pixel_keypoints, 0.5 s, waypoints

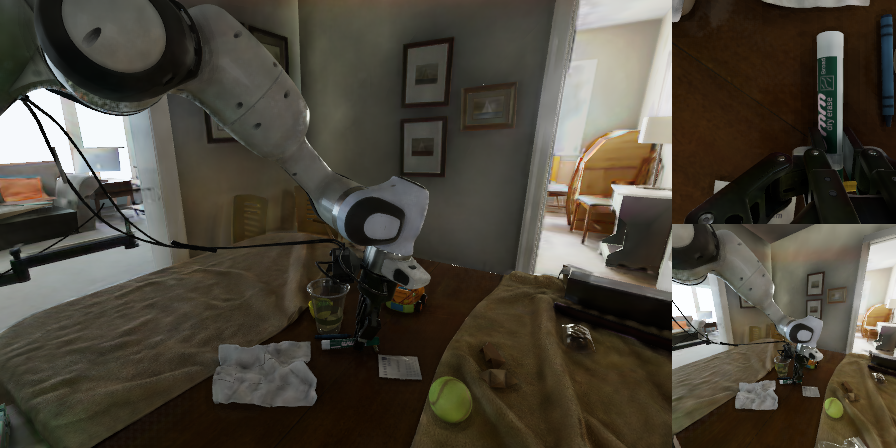R 48 245 683, -26 93 25, -3 -27 96, 18. Camera 440, 0 -96 -27

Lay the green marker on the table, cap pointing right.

R546569482529651495529642470
